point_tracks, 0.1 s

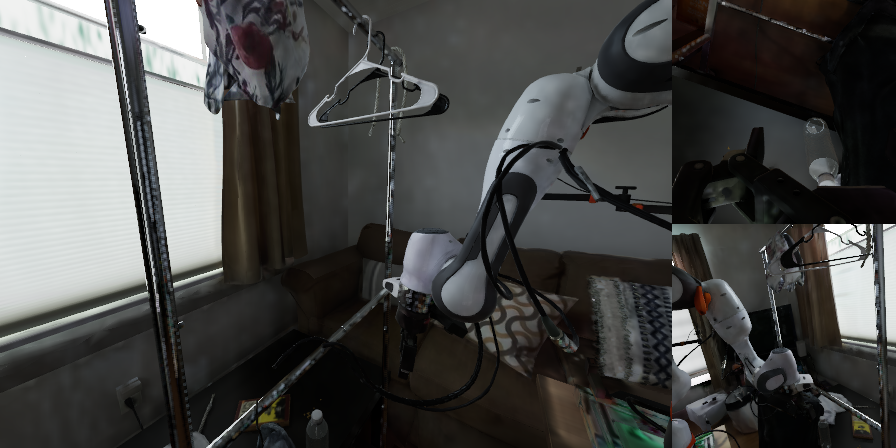R 166 347 606, -11 97 23, -28 19 -94, 85. Camera 807, -1 -98 -17
0: (411.8, 321.6, 0.578)
1: (403.3, 349.8, 0.655)
2: (402.3, 380.9, 0.556)

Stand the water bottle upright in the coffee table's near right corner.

0: (395.2, 351.9, 0.601)
1: (378.6, 374.3, 0.678)
2: (378.8, 408.7, 0.576)
